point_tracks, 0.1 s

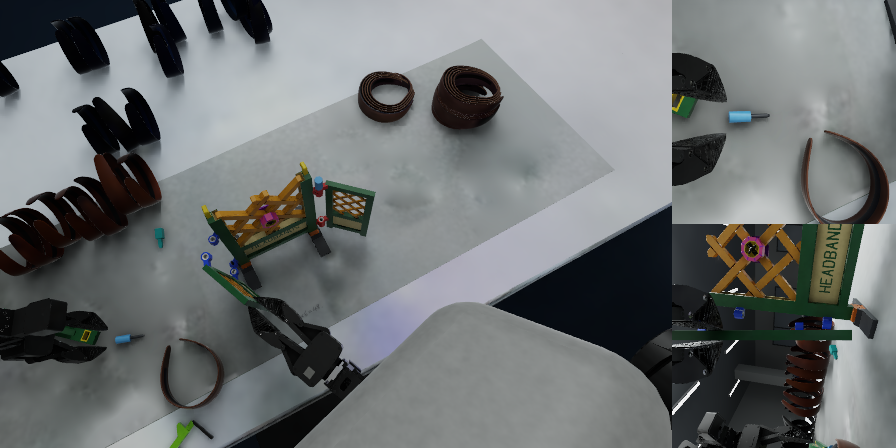R -136 138 688, -78 -58 22, -62 77 -18, 10. L -461 225 791, 35 31 88, 15 91 -38, 32. Camera 872, 0 -38 -93
0: (310.4, 350.7, 0.662)
1: (262.1, 297.9, 0.691)
2: (250.6, 312.0, 0.685)
10: (40.2, 334.1, 0.685)
11: (100.3, 352.2, 0.781)
12: (102.2, 325.2, 0.801)

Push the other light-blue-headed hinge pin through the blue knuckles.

0: (305.9, 348.4, 0.663)
1: (257.1, 297.5, 0.694)
2: (249.2, 306.7, 0.689)
10: (40.3, 333.5, 0.685)
11: (100.3, 351.6, 0.781)
12: (102.2, 324.4, 0.801)
